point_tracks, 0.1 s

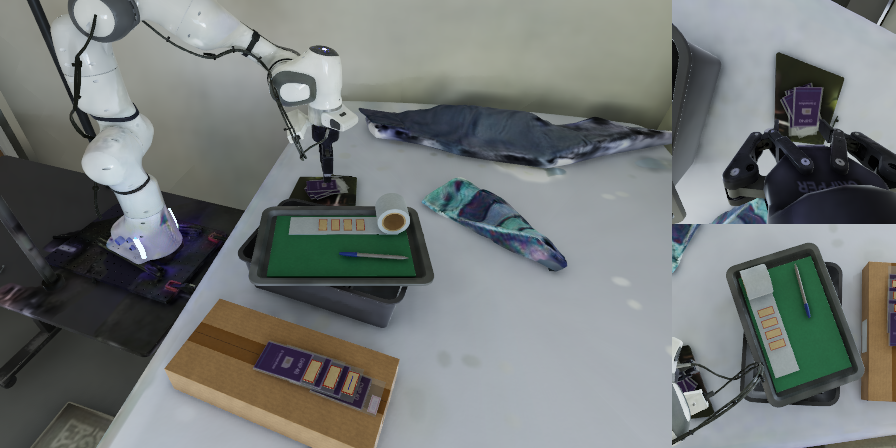R -28 -147 1142, -1 76 65, -10 -65 75, 70. Camera 714, 0 -77 -64
0: (326.3, 136.0, 1.063)
1: (327.9, 182.2, 1.108)
2: (325.2, 165.1, 1.175)

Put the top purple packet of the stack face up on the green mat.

0: (325.2, 138.4, 1.096)
1: (326.8, 183.3, 1.138)
2: (324.6, 167.2, 1.206)
